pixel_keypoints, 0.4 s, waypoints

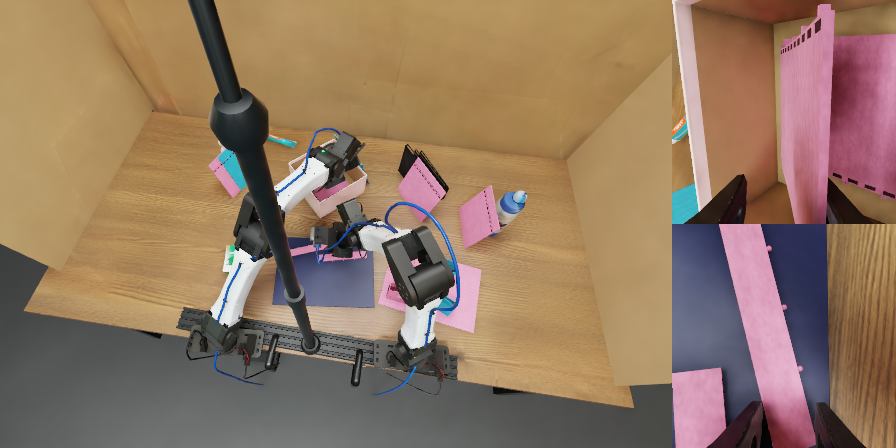R -25 64 1072, -52 21 83, 3 -97 26, 29. L -38 -175 1094, -17 -15 97, 44 87 21, 36. Camera 1003, 1 -46 -89

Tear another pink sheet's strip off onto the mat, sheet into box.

R514513474492536476492508475 L498417460495427466486399459
